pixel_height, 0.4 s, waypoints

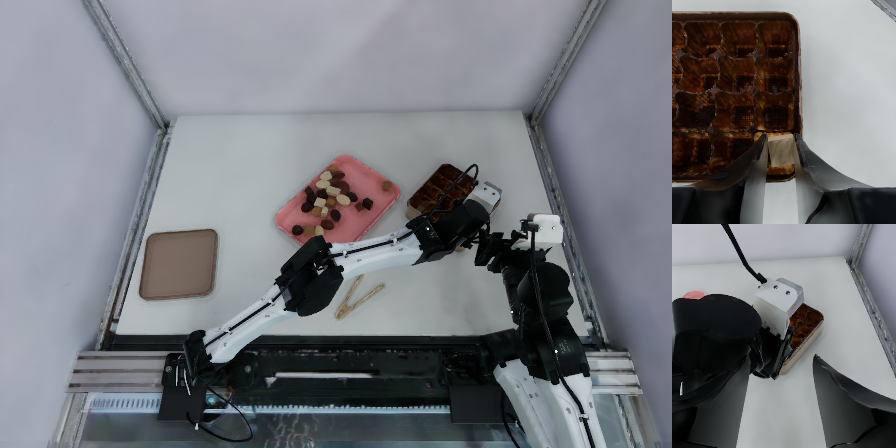R 298 704 381, 3 10 99, 100 4 -4, 54. L 296 873 497, 58 49 65, 75 -1 -66, 23. Camera 957, -3 87 50, 100 3 0

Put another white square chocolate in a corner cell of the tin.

R501233253500500500499 L465227071498502504515
